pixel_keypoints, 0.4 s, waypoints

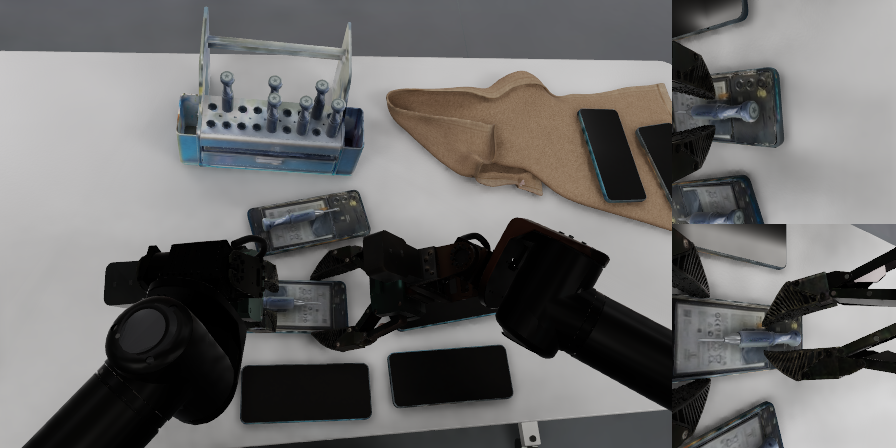R -35 115 921, -81 25 54, -3 -92 39, 74. L -83 102 886, 23 23 95, -1 -97 23, 26. Camera 889, 15 -39 -91

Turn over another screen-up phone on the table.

R549597499476684495476564503 L399591460437579465433638466
